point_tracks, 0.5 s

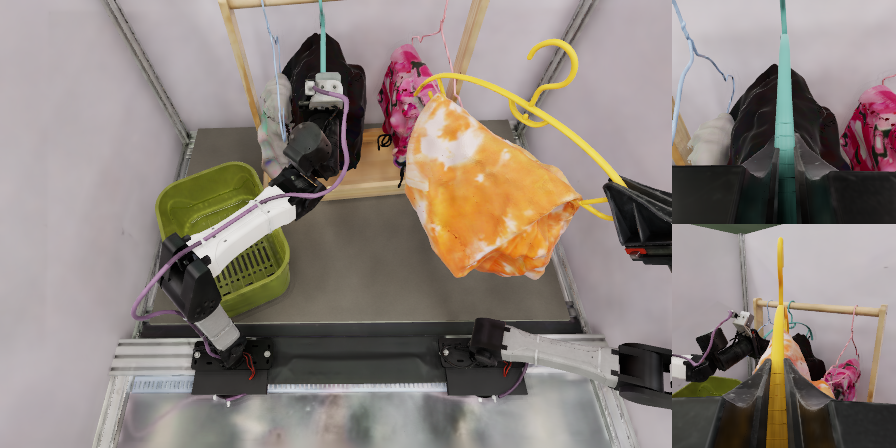R 347 -44 449, -57 -81 -14, 74 -58 33, 10. L -25 -272 762, -1 -97 26, 100 -1 -1, 8. Camera 973, -4 -49 -87
0: (666.3, 266.0, 0.466)
1: (616.4, 194.2, 0.444)
2: (628.3, 180.9, 0.454)
10: (324.3, 144.7, 0.731)
11: (330.9, 91.4, 0.762)
12: (317.1, 91.7, 0.762)

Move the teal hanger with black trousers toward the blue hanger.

0: (666.2, 266.0, 0.466)
1: (618.3, 192.0, 0.446)
2: (626.3, 183.0, 0.453)
10: (324.1, 144.8, 0.732)
11: (328.1, 91.9, 0.764)
12: (318.4, 92.1, 0.764)
